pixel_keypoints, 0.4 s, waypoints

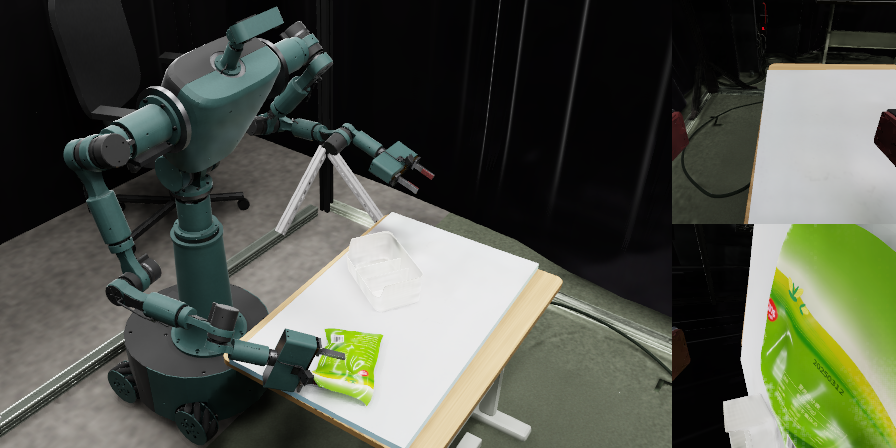R -10 341 1737, 91 26 32, -39 79 47, 86. L 255 -124 2208, 78 57 -26, -57 46 -68, 86. Camera 1315, 0 -83 -56

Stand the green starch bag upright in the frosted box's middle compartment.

R452702501503710511497723491 L553405501577450501594428501
